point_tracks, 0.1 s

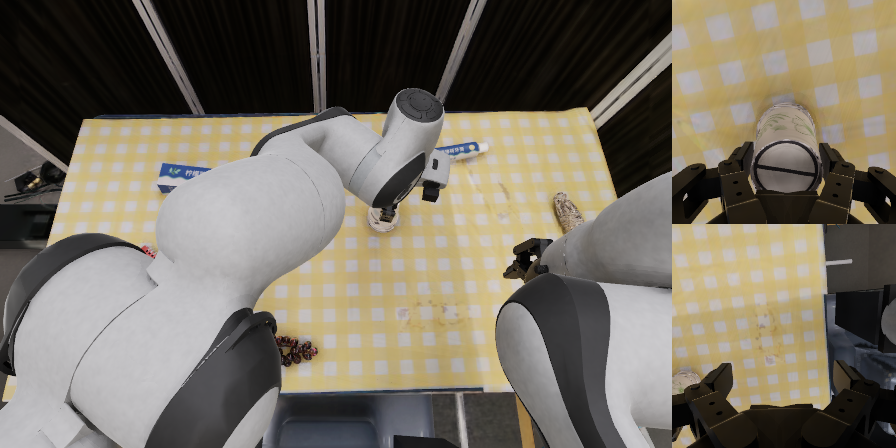R 256 118 539, -1 40 91, -7 91 -40, 85. L 115 -46 835, -1 37 93, -21 91 -37, 56. Camera 853, 0 -37 -93
0: (562.3, 285.2, 0.429)
1: (510.7, 271.3, 0.560)
2: (519.7, 344.7, 0.518)
10: (396.3, 176.5, 0.724)
11: (384.8, 218.6, 0.821)
12: (390.3, 188.1, 0.849)

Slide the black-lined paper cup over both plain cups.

10: (395.7, 176.7, 0.724)
11: (383.6, 222.3, 0.818)
12: (390.5, 184.3, 0.852)
